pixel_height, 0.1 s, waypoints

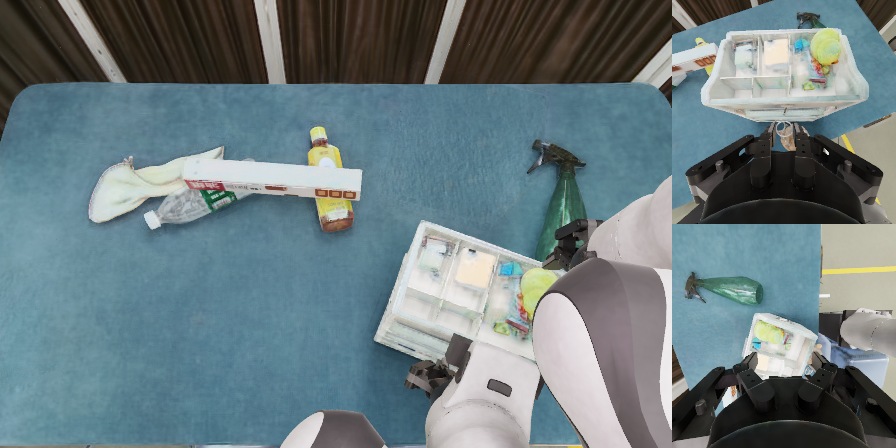R 264 552 118, -1 100 -1, -6 -1 -100, 85. L 163 646 45, 16 90 39, 93 0 -38, 26. Camera 863, 1 93 37, 100 -1 0

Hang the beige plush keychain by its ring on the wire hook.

L455375217500500500474
